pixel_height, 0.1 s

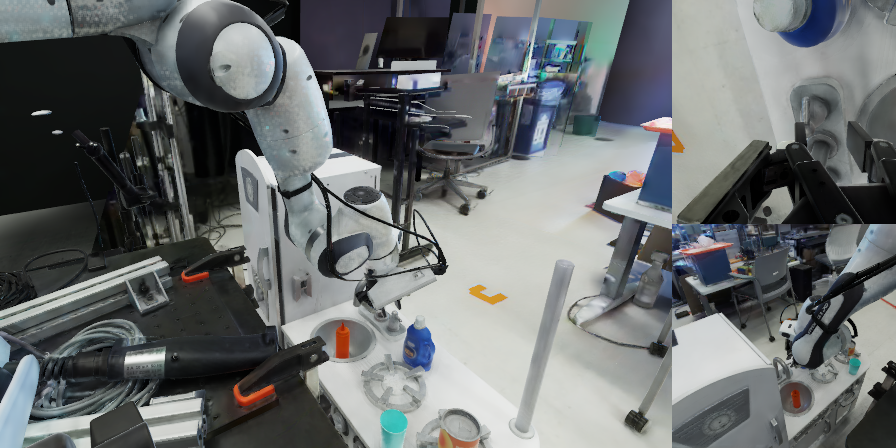R 129 550 741, 23 93 27, -90 31 -31, 36. Camera 647, 0 41 91, 100 0 0

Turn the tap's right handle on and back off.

R393312071502495497501
